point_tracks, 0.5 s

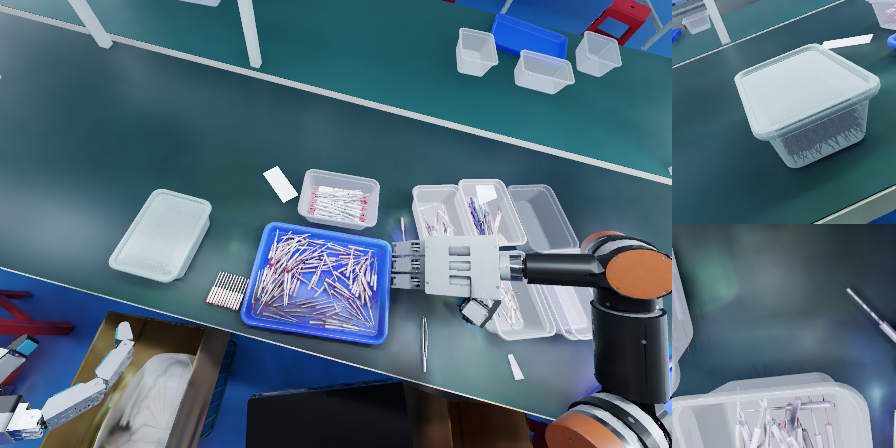R 229 139 571, 44 26 86, 69 51 -51, 88, tips -100 -50 145, -131 -156 145, -102 -172 142, -74 -189 139. L -462 196 441, -10 -70 71, 99 -3 11, 107, tips -104 45 145, -136 173 142, -106 187 141, -75 199 139. Camera 631, 10 -42 -90
0: (436.7, 285.4, 0.468)
1: (421.6, 273.5, 0.599)
2: (467.2, 305.7, 0.544)
3: (-0.100, -0.050, 0.145)
4: (-0.131, -0.156, 0.145)
5: (-0.102, -0.172, 0.142)
6: (-0.074, -0.189, 0.139)
10: (-1.8, 433.9, 0.356)
11: (97.9, 339.6, 0.448)
12: (12.6, 345.6, 0.434)
13: (-0.104, 0.045, 0.145)
14: (-0.136, 0.173, 0.142)
15: (-0.106, 0.187, 0.141)
16: (-0.075, 0.199, 0.139)

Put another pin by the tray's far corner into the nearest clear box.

0: (454.2, 247.1, 0.507)
1: (427.5, 248.0, 0.651)
2: (493.9, 286.3, 0.556)
3: (-0.101, -0.037, 0.149)
4: (-0.160, -0.195, 0.131)
5: (-0.130, -0.212, 0.129)
6: (-0.101, -0.230, 0.127)
10: (-1.5, 433.9, 0.356)
11: (98.7, 339.6, 0.448)
12: (12.1, 345.7, 0.434)
13: (-0.103, 0.046, 0.145)
